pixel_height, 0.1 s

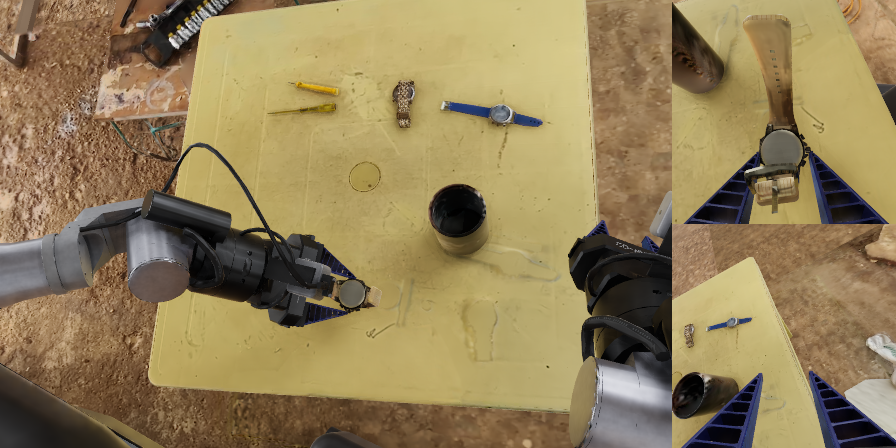R 130 686 187, 11 67 73, 89 26 -37, 47. L -217 806 163, 63 77 -11, -28 10 -96, 49. Camera 858, -26 92 30, 96 28 0

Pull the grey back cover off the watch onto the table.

R601247172492507528494 L376285092528513488459
